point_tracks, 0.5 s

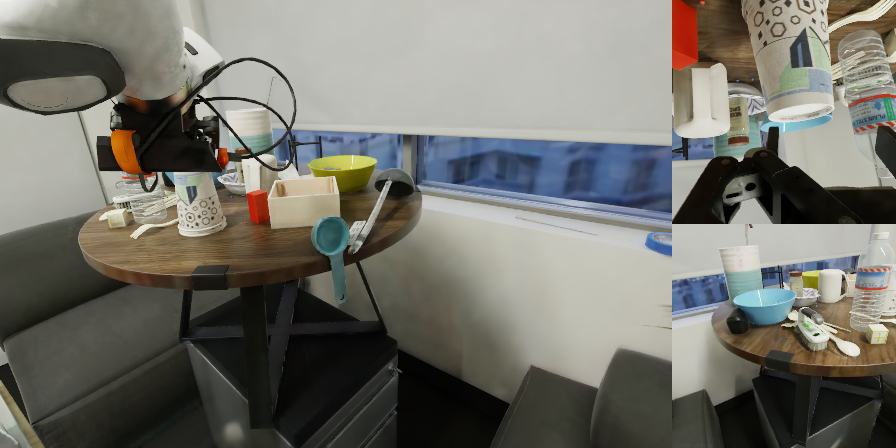R -267 -121 575, -27 24 93, -96 4 -29, 72. Camera 246, -5 -93 -37
0: (163.5, 113.3, 0.464)
1: (206.6, 152.8, 0.589)
2: (146.7, 151.7, 0.562)

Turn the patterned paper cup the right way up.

0: (191.3, 142.6, 0.494)
1: (216.8, 153.1, 0.622)
2: (161.3, 159.9, 0.586)
